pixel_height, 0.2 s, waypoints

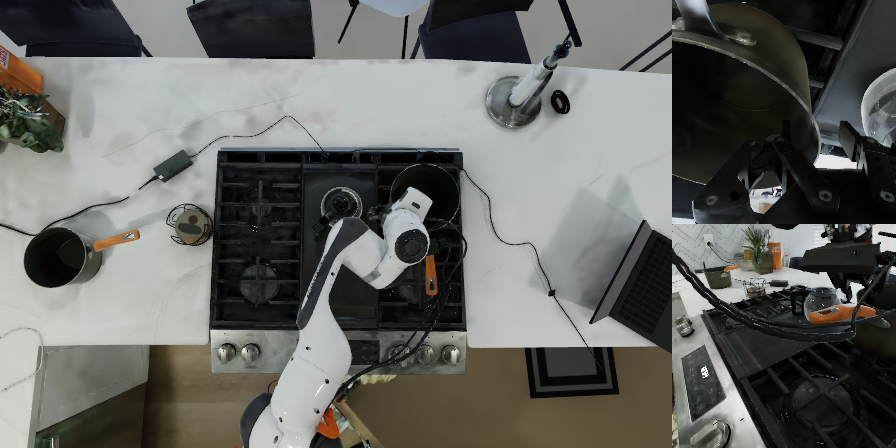R 153 1112 238, 1 90 44, -98 10 -18, 48. Camera 1271, 0 99 16, 100 0 0

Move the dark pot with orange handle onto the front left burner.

R390203152502501498501
